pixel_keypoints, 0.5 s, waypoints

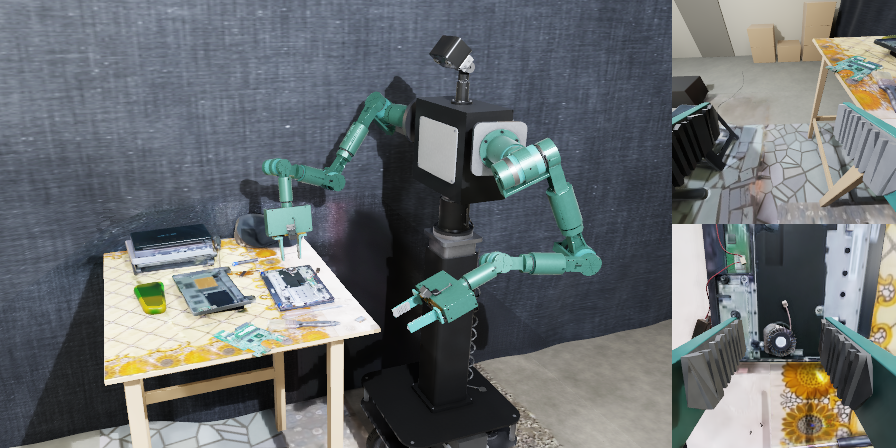R -150 106 2017, 7 99 14, -94 12 -33, 49. L 175 237 1514, -87 46 -19, -34 -29 89, 80. Camera 867, 0 -94 -34

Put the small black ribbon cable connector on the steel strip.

R438496512447550503425548519 L609607500561629498577653502
